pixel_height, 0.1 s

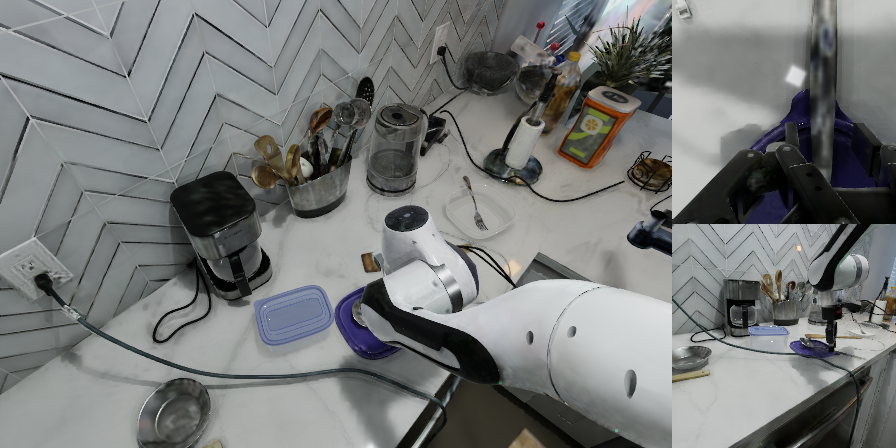R 164 758 365, 17 98 -5, -31 0 -95, 44. Camera 782, 0 75 66, 100 0 0

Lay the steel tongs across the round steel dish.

R412321046500500500501
